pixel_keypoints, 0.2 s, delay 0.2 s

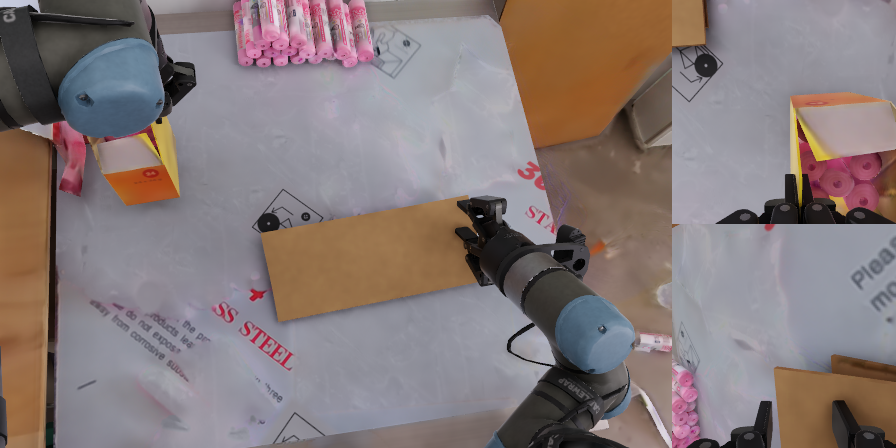R 199 -8 883, -27 -43 86, 4 89 46, 43. L -230 -140 721, -8 32 94, -98 13 -13, 3. Camera 865, 9 -32 -94

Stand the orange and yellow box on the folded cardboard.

R668547500629463499627521501 L350282483361363487374353488
